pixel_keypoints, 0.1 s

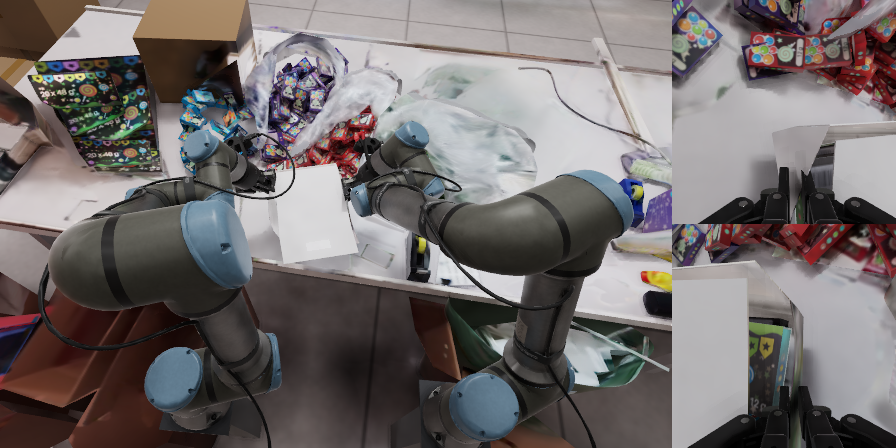R 33 -82 1153, -50 42 76, 83 0 55, 10. L -197 -103 1132, 35 21 91, 91 -31 -28, 12. Camera 1026, 3 -54 -84

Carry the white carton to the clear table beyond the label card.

R537433461511464467517465462 L410432460436450466430455463
